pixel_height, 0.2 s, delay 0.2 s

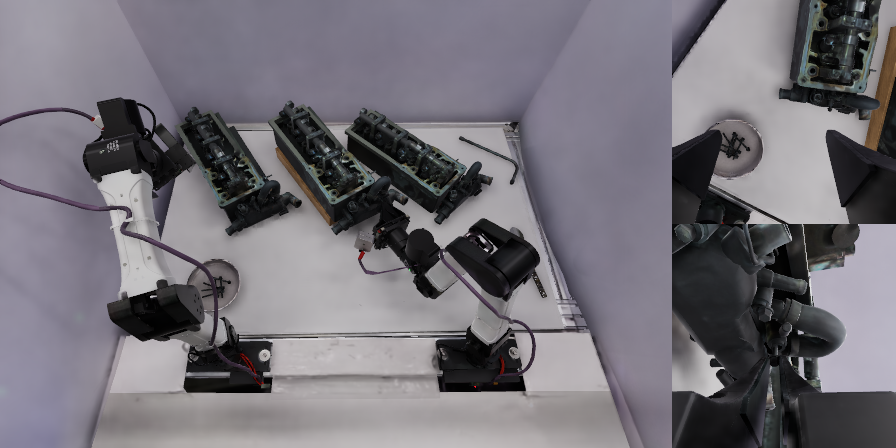R 124 846 532, -55 6 84, 13 -98 16, 10. L -368 652 483, -26 80 55, 75 -19 64, 86. Camera 963, 0 87 49, 100 1 0

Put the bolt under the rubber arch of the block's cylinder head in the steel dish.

R393217123484500524490 L169179311500500500500
